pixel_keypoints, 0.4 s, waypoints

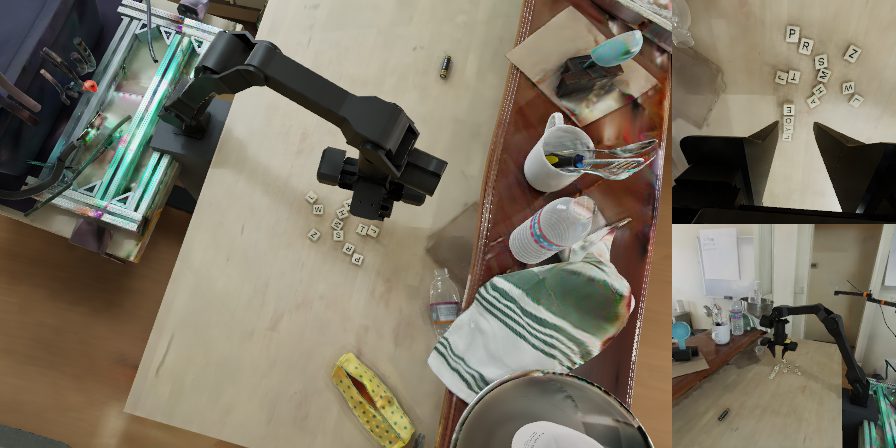R 64 -63 924, 0 27 96, -97 -24 7, 39. Camera 965, 0 -27 -96

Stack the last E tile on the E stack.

done
